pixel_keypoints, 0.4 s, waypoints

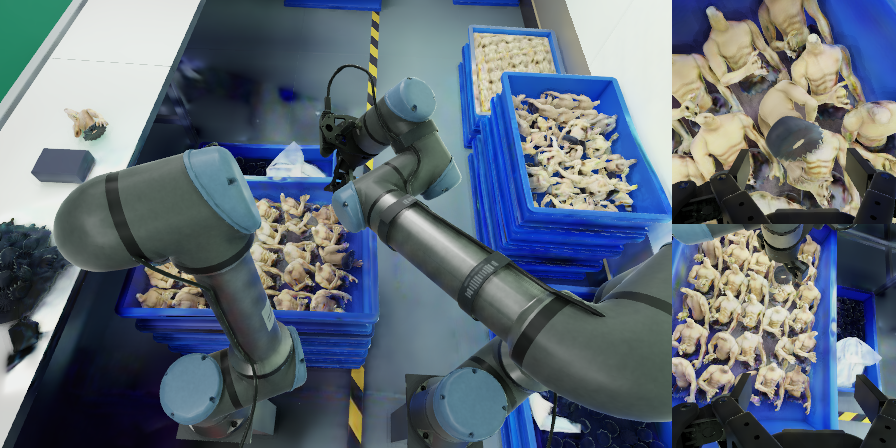R -21 -119 908, -48 27 83, -4 -96 29, 87. L -338 -5 1151, -25 30 92, 60 -70 39, 81. Camera 1600, 0 -50 -87

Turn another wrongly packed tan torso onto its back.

R519387500492456499490387501 L380481543396486539369524536
